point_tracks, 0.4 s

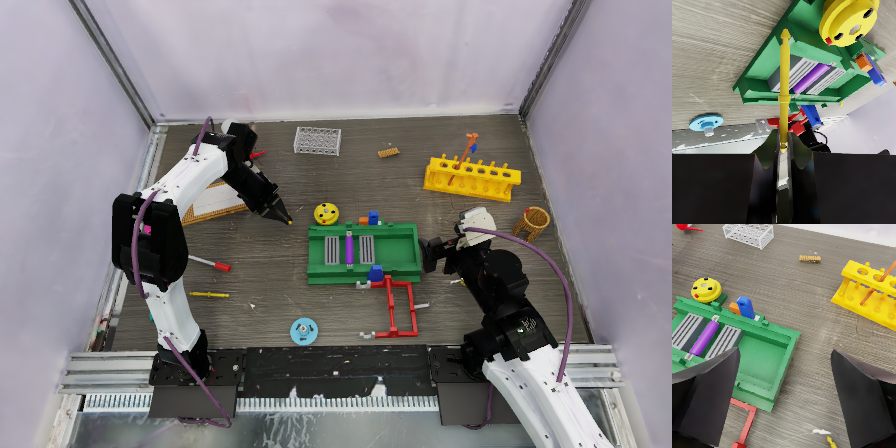R 216 23 841, -34 -71 62, 94 -32 14, 79. L -119 -16 951, 50 47 73, 71 -70 -3, 6. Camera 950, -3 -50 -87
0: (472.2, 281.6, 0.767)
1: (419.0, 243.1, 0.834)
2: (461.9, 227.7, 0.848)
10: (251.9, 190.1, 0.864)
11: (289.0, 213.3, 0.951)
12: (281.2, 221.1, 0.952)

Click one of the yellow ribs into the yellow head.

0: (472.2, 281.6, 0.767)
1: (418.9, 243.2, 0.834)
2: (462.1, 227.7, 0.848)
10: (257.6, 170.9, 0.887)
11: (300.5, 197.0, 0.950)
12: (296.2, 204.2, 0.946)
